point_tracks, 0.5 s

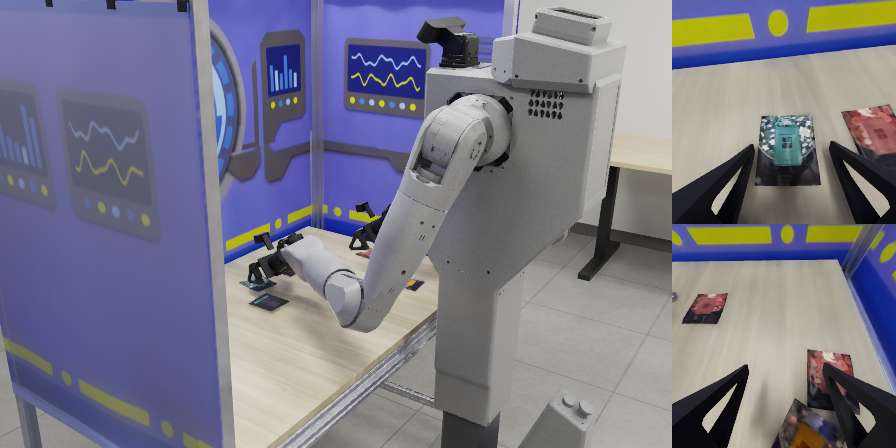R 79 61 2208, -62 47 63, 58 -27 77, 89. L -227 155 2057, -55 43 72, 68 -26 68, 88. Camera 884, 0 -94 -34
0: (384.2, 225.5, 2.132)
1: (350.7, 247.4, 2.167)
2: (368.9, 237.7, 2.250)
10: (281.0, 259.5, 1.971)
11: (274.9, 269.3, 2.094)
12: (248.0, 280.4, 2.020)

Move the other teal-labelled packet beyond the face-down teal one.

0: (385.7, 223.8, 2.134)
1: (351.9, 245.3, 2.170)
2: (370.6, 235.3, 2.254)
10: (280.5, 260.8, 1.970)
11: (274.3, 270.4, 2.093)
12: (247.1, 281.6, 2.018)
